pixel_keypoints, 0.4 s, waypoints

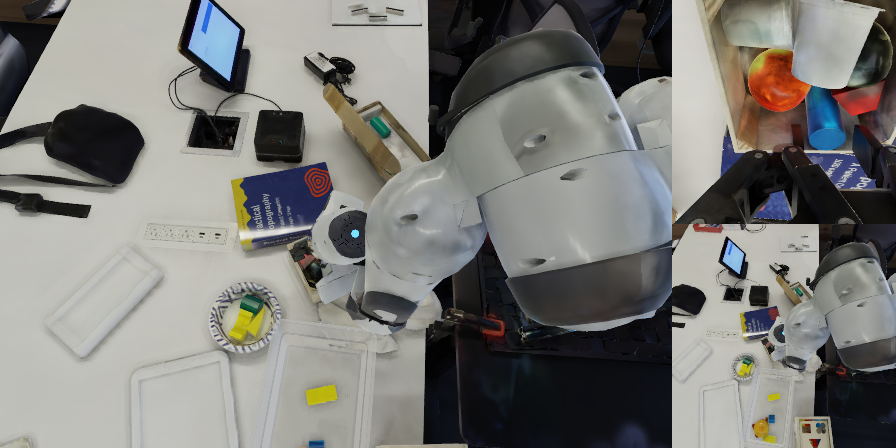R -44 45 945, -21 9 97, -89 39 -23, 42. Camera 933, 2 -48 -88

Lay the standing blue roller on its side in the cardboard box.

R487528529491523526464542525
